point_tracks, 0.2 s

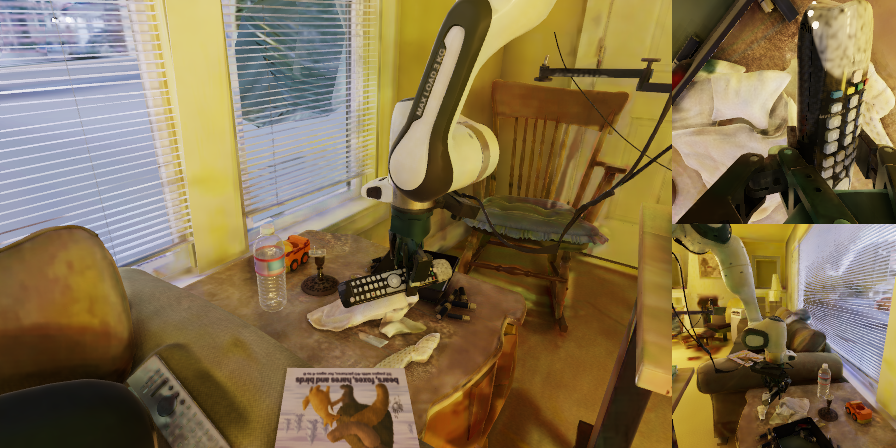R 134 115 807, 0 92 39, 26 38 -89, 43. Camera 544, -1 -91 -40
0: (410.4, 226.8, 0.760)
1: (399.7, 276.3, 0.835)
2: (413.2, 292.9, 0.779)

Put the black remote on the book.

0: (413.9, 224.5, 0.755)
1: (407.9, 279.3, 0.813)
2: (412.7, 285.3, 0.793)
